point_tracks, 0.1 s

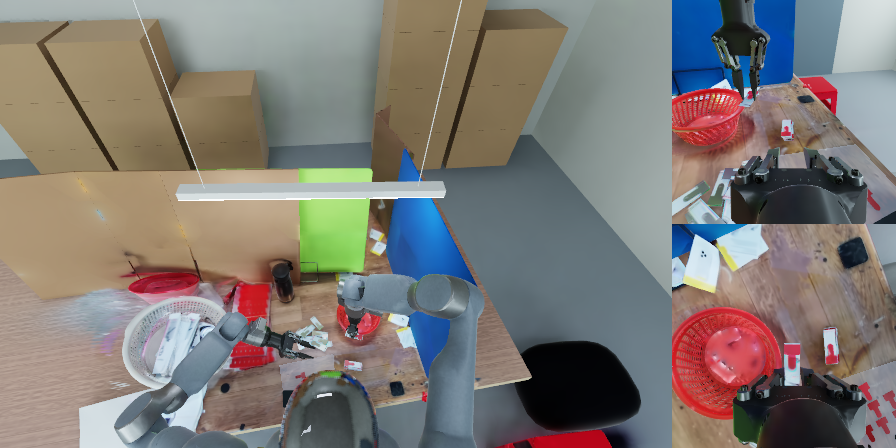R 63 407 1251, -1 68 73, -25 71 -66, 21. L -86 462 1215, 88 40 27, -12 72 -68, 33. Camera 1296, 0 -68 -73
0: (354.7, 318.5, 1.163)
1: (354.3, 328.9, 1.264)
2: (351.9, 339.1, 1.237)
10: (281.3, 342.4, 1.183)
11: (310.7, 359.9, 1.197)
12: (313.2, 345.5, 1.233)

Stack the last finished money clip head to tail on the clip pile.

0: (353.4, 328.9, 1.144)
1: (352.4, 341.3, 1.238)
2: (351.5, 346.6, 1.225)
10: (281.3, 342.4, 1.182)
11: (310.7, 360.1, 1.197)
12: (313.2, 345.4, 1.233)
